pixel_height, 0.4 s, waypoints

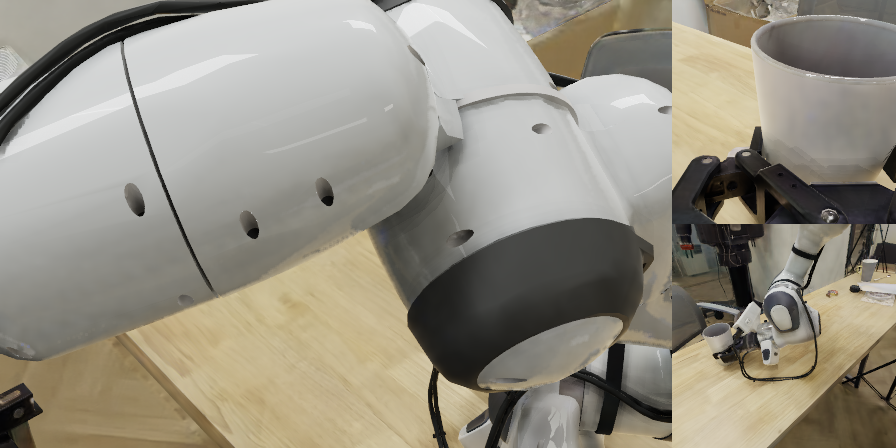R 229 764 829, 18 30 94, 98 0 -19, 76. Camera 815, 0 60 80, 100 0 0

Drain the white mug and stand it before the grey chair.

R548339050499499500508
